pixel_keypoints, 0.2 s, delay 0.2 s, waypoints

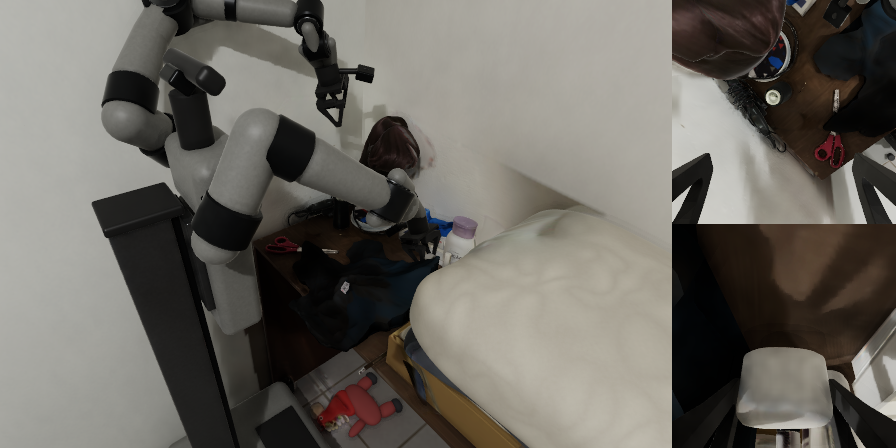R 254 101 1127, 28 92 28, 69 -39 61, 53. L 9 -287 1038, 26 70 67, -12 71 -70, 89. Camera 763, 0 -83 -56

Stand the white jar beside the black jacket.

R579502507583567510595551504
